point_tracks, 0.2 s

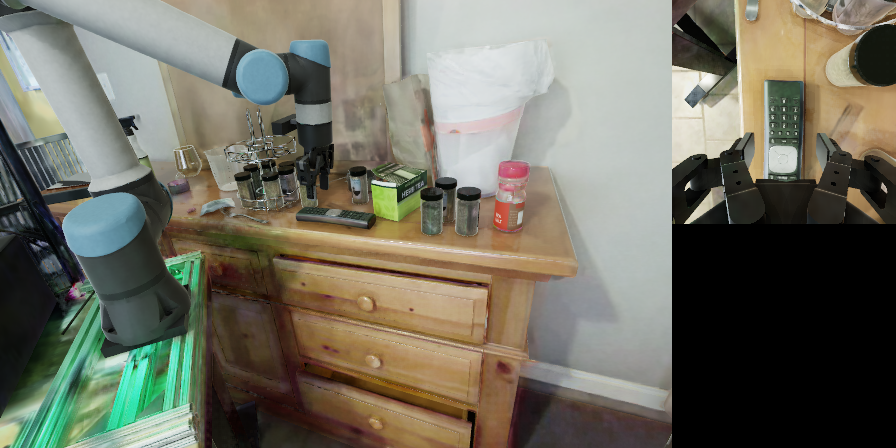R -41 -82 789, 3 87 50, 41 -46 78, 55. Camera 355, -12 -89 -44
0: (315.3, 137.3, 0.729)
1: (310.6, 195.0, 0.759)
2: (325.3, 182.7, 0.818)

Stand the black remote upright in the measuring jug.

0: (307.1, 141.5, 0.741)
1: (302.1, 198.1, 0.771)
2: (318.1, 186.0, 0.830)
